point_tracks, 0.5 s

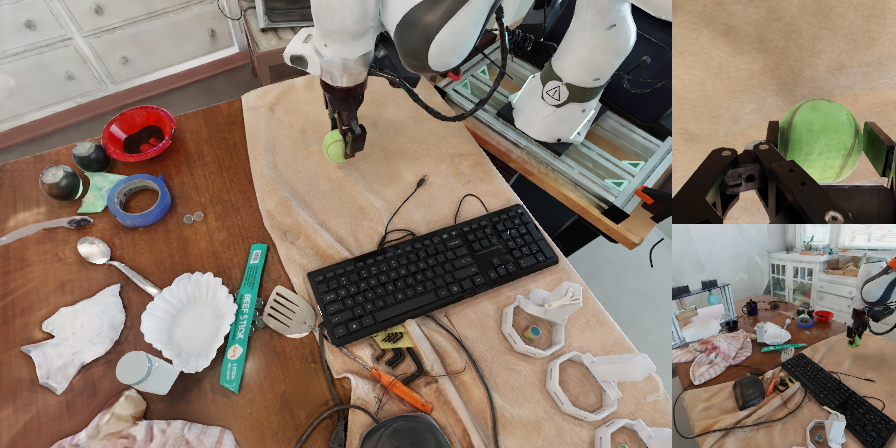R 13 -158 697, 1 46 89, 36 83 -43, 62. Camera 638, 1 -47 -88
0: (343.8, 92.8, 0.590)
1: (335.3, 126.3, 0.715)
2: (351.0, 157.7, 0.679)

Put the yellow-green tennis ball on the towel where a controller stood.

0: (351.7, 60.6, 0.636)
1: (344.8, 104.6, 0.751)
2: (352.9, 118.8, 0.733)
